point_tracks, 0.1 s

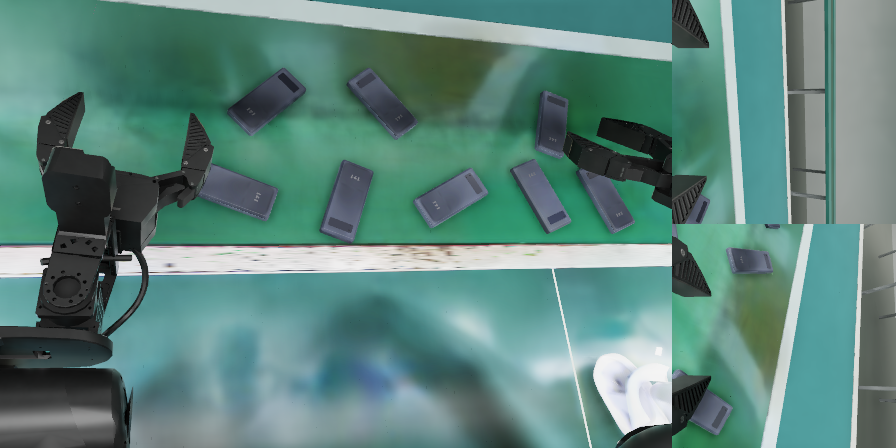R 336 -121 776, -59 -46 66, 81 -32 50, 74. L -212 -134 624, -1 -83 56, 96 15 23, 108. Camera 702, 27 -32 -91
0: (671.7, 169.2, 0.696)
1: (563.4, 143.1, 0.752)
2: (604.7, 125.9, 0.799)
10: (118.1, 188.0, 0.557)
11: (200.4, 112.3, 0.639)
12: (78.2, 89.0, 0.610)

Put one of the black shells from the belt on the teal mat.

0: (692.9, 151.5, 0.705)
1: (580.6, 142.5, 0.749)
2: (606.0, 125.2, 0.808)
